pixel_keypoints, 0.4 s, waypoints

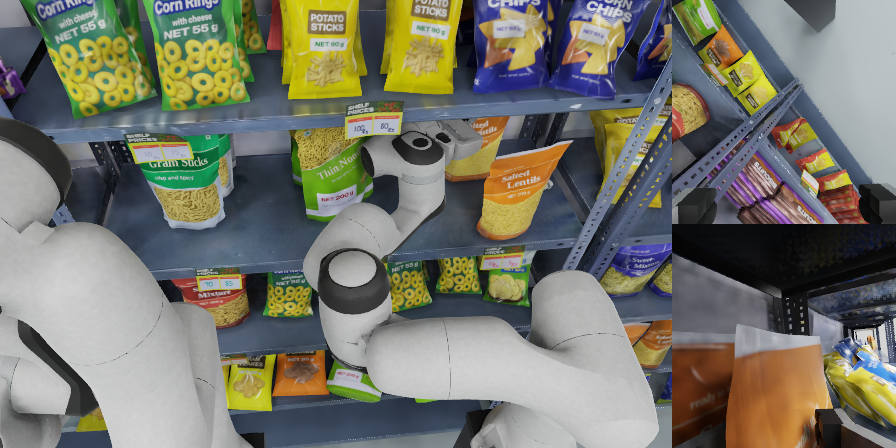R 299 -258 1148, 83 -45 35, 56 66 -50, 32. L -498 359 887, -15 26 95, -52 80 -30, 78. Camera 865, 0 -68 -74

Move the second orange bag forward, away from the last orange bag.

R586363496623330491634345494 L196813500206836500243761500
